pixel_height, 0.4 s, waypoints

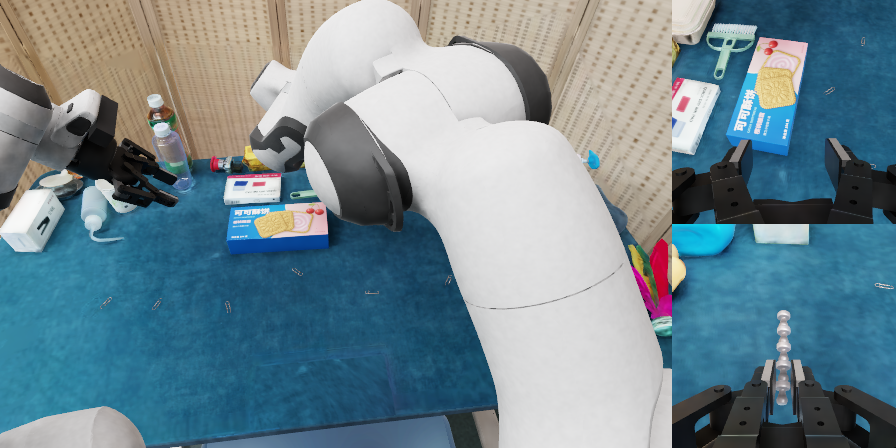R 90 619 691, 71 71 -5, -7 0 -100, 11. L -306 511 547, 64 75 18, 27 0 -96, 50. Camera 728, -1 74 67, 100 1 0

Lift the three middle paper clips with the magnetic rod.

R380192108478474538489 L168188216500500500499
